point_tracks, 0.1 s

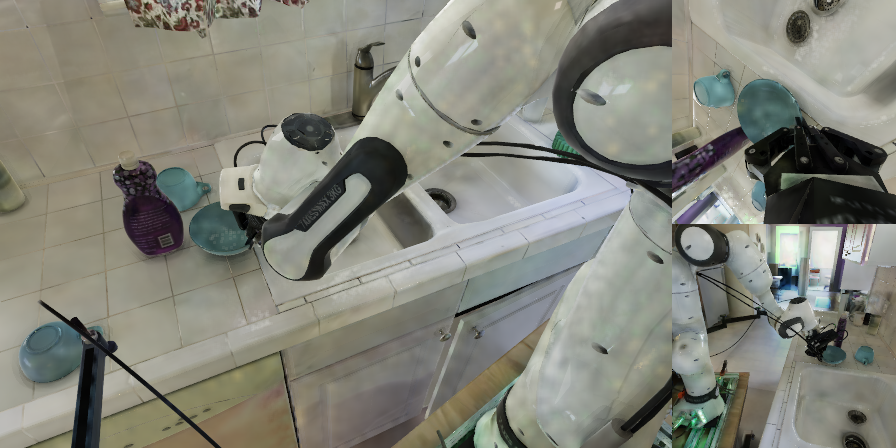R -161 35 826, -37 44 82, 74 67 -3, 3. Camera 659, 0 -70 -71
0: (267.6, 213.1, 0.728)
1: (248.4, 238.0, 0.826)
2: (257.2, 246.1, 0.825)

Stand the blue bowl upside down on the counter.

0: (266.2, 200.6, 0.706)
1: (247.6, 228.5, 0.805)
2: (255.4, 235.7, 0.804)
